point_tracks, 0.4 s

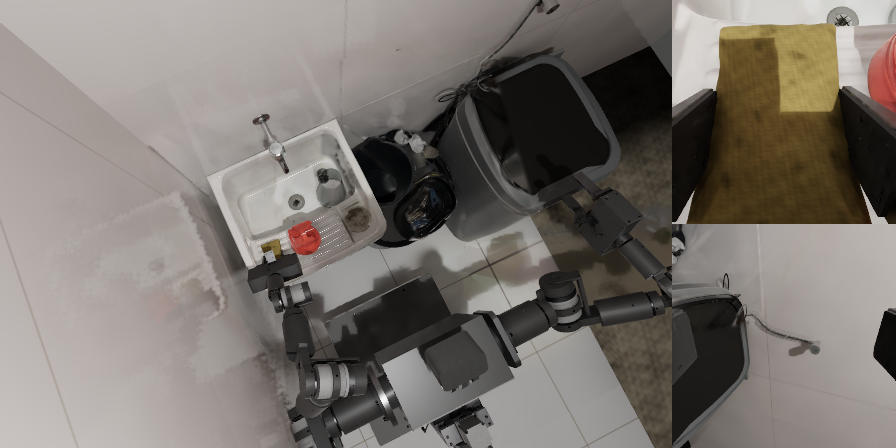R 598 -88 1089, -40 -75 52, -15 -51 -85, 86. L -202 109 1415, -16 -32 93, 94 -35 4, 53. Camera 1394, 0 -18 -98
0: (609.0, 225.1, 1.026)
1: (567.8, 200.7, 1.134)
2: (581.2, 176.3, 1.044)
10: (275.1, 272.9, 1.303)
11: (284.5, 253.5, 1.416)
12: (263.5, 261.3, 1.413)

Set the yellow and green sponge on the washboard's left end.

0: (609.0, 225.1, 1.026)
1: (567.7, 200.7, 1.134)
2: (581.1, 176.4, 1.044)
10: (275.2, 273.0, 1.305)
11: (287.0, 252.6, 1.419)
12: (261.2, 262.2, 1.415)
